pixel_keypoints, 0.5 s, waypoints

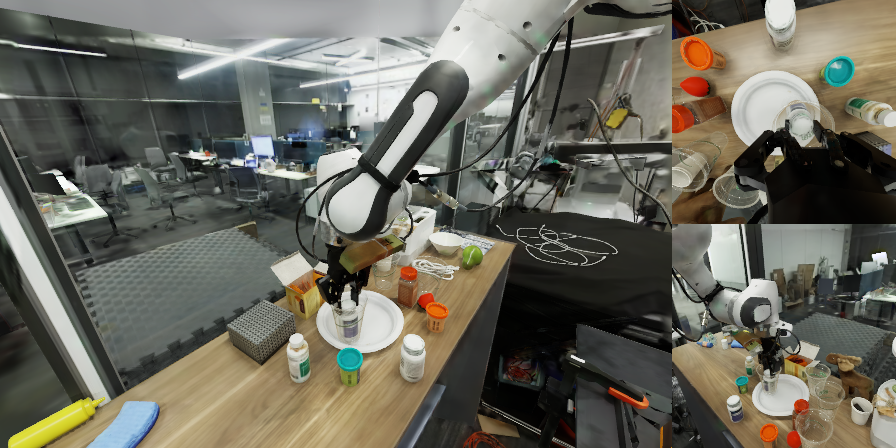R 25 187 606, 7 94 34, -80 26 -55, 39. Camera 488, -4 -93 -37

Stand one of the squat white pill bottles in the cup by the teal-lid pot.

R508549503512615490506621525
